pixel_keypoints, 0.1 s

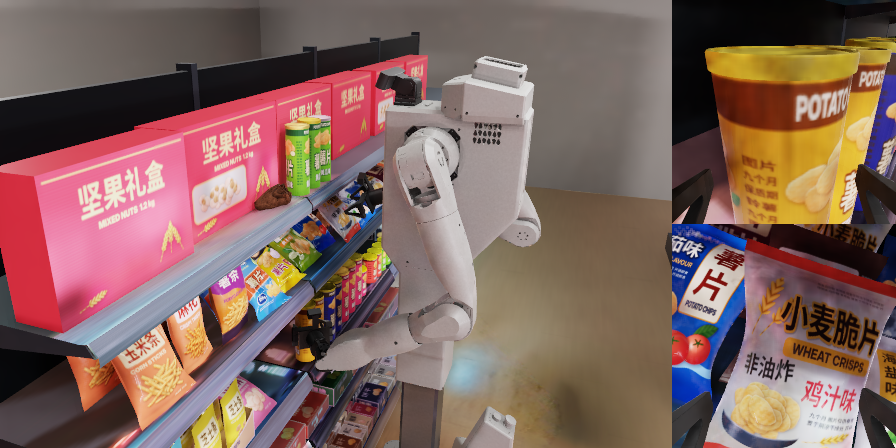R 52 -71 2158, -87 23 43, 23 -59 78, 89. L -96 340 1994, -30 -34 89, 95 -10 28, 89. Camera 1139, 0 -94 -34

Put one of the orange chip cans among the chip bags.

L480675504487645504454654503
